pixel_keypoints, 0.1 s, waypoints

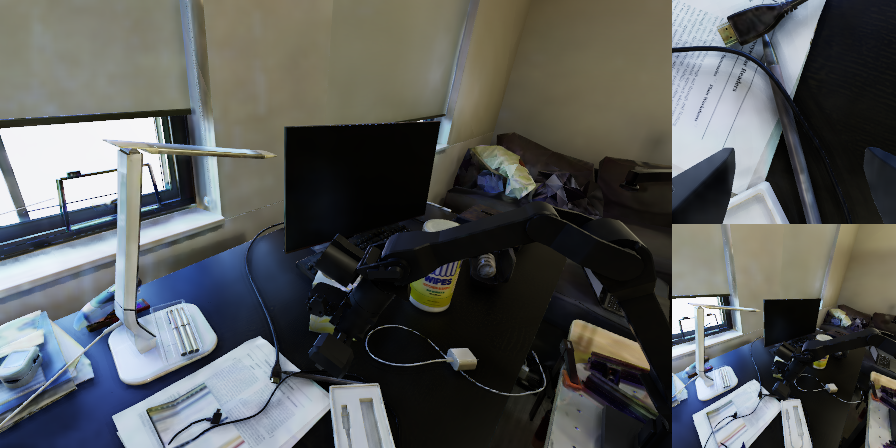R -15 233 618, -47 76 45, 35 -31 88, 55. Camera 558, 8 -89 -45

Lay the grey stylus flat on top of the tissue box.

R523631505482717500498673507
